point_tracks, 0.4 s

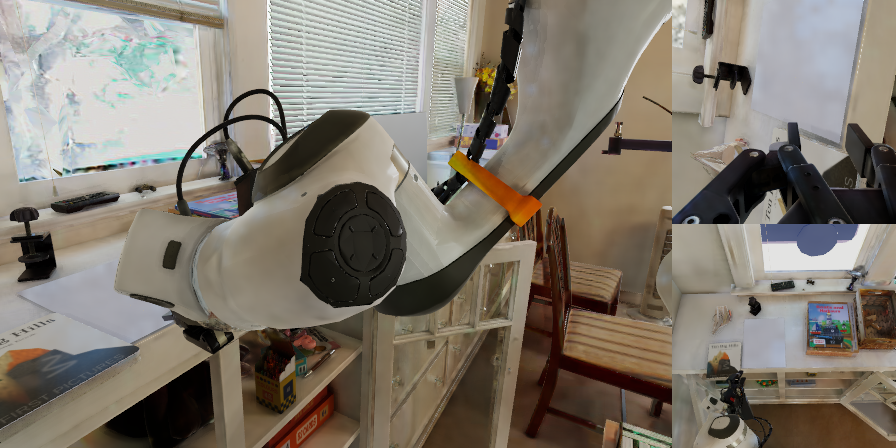R -198 84 502, -61 21 76, 46 88 12, 40. Camera 303, 0 -96 -29
0: (203.9, 285.5, 0.410)
1: (150.8, 274.3, 0.498)
2: (177.3, 318.7, 0.506)

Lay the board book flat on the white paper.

0: (200.6, 355.3, 0.374)
1: (121.3, 319.2, 0.443)
2: (142.8, 371.4, 0.454)
